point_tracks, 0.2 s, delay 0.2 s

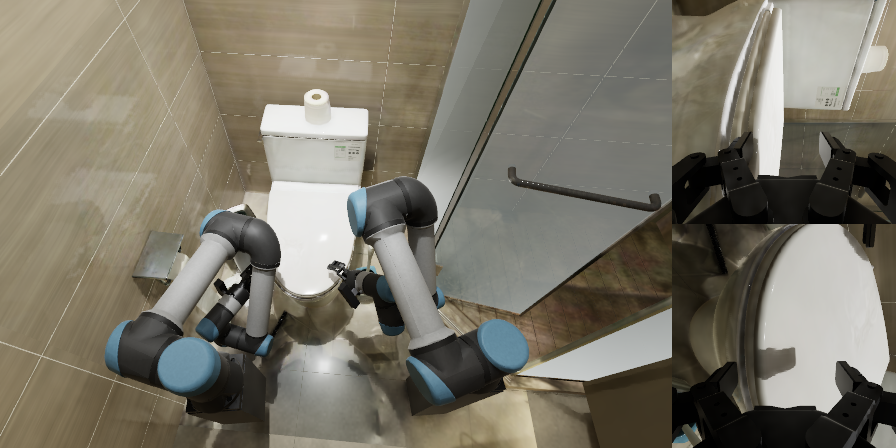R 0 190 1300, -58 -3 81, -51 -76 -39, 85. L -272 158 1298, 53 -68 51, 3 -58 -81, 60. Camera 1641, 0 -55 -84
0: (356.6, 280.8, 1.202)
1: (343.3, 285.6, 1.320)
2: (328.6, 265.4, 1.279)
10: (240.1, 292.5, 1.238)
11: (260.3, 261.6, 1.266)
12: (263.4, 272.1, 1.331)

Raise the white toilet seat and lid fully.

0: (356.1, 281.4, 1.204)
1: (342.8, 286.4, 1.322)
2: (328.0, 266.3, 1.281)
10: (240.2, 292.7, 1.238)
11: (260.3, 261.8, 1.266)
12: (263.4, 272.4, 1.331)
